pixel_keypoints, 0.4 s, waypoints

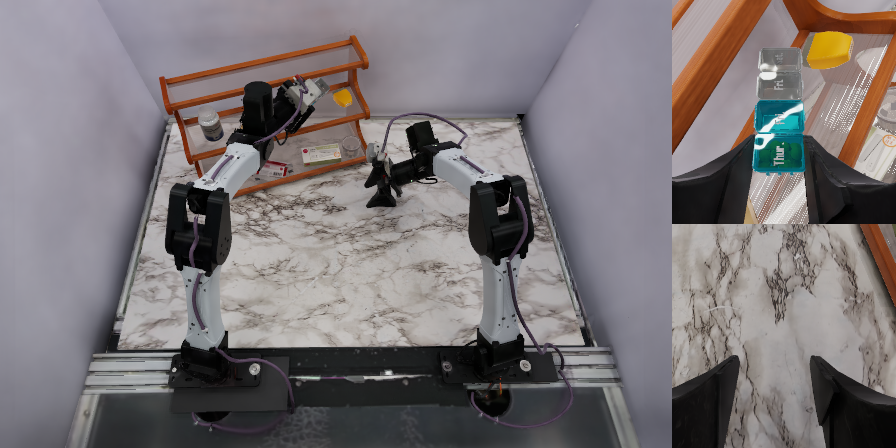R 87 -82 1061, -88 26 39, -5 -88 48, 60. L -88 -304 1015, 55 -61 57, 68 73 12, 39. Camera 962, 1 -49 -87

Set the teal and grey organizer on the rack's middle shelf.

R576432500534475498531433502 L434360522471340523459320527
